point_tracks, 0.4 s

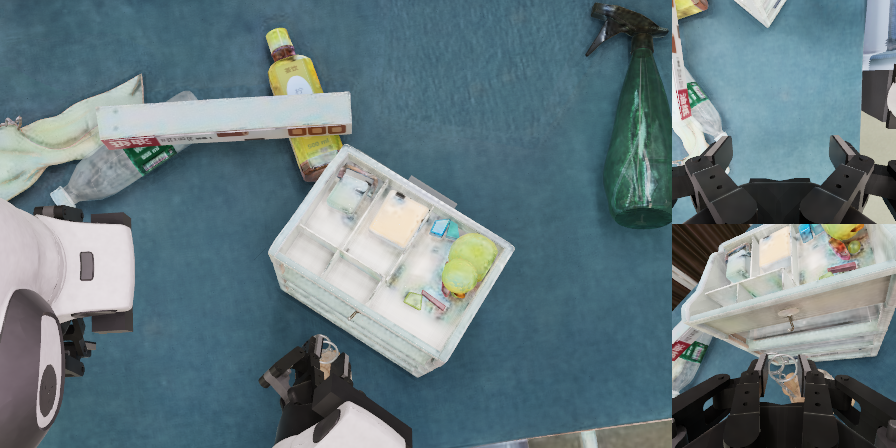R -10 141 876, 6 -47 88, 76 59 26, 26. L -236 69 799, 1 19 98, 6 98 -19, 85. Camera 1110, 0 -22 -98
0: (316.8, 442.5, 0.771)
1: (308.9, 348.5, 0.870)
2: (343.3, 373.0, 0.882)
10: (38.5, 282.1, 0.681)
11: (83.9, 353.9, 0.789)
12: (83.2, 242.2, 0.809)

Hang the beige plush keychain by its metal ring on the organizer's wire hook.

0: (320.7, 446.5, 0.778)
1: (321.2, 357.3, 0.879)
2: (336.0, 367.6, 0.885)
